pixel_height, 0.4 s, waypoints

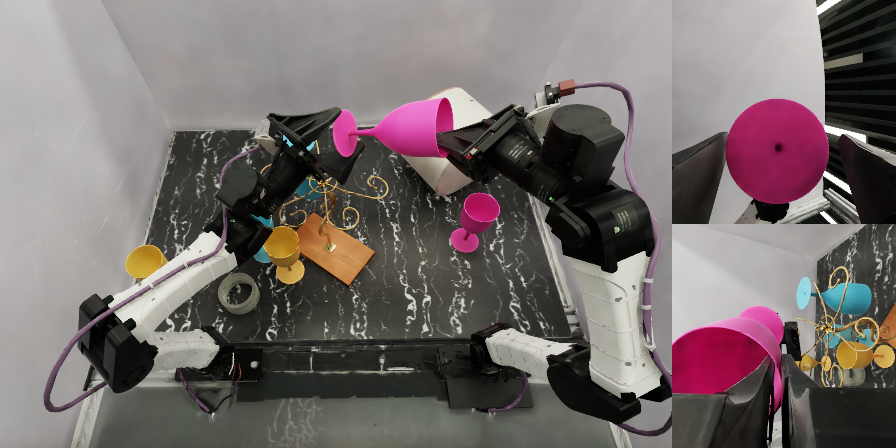R 150 451 416, -52 21 83, 42 91 3, 6. L -1 473 459, 66 -35 67, -42 -91 -7, 88. Camera 959, -3 86 51, 100 3 0

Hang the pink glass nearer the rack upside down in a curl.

R443139508500501500494 L344132484500500500497
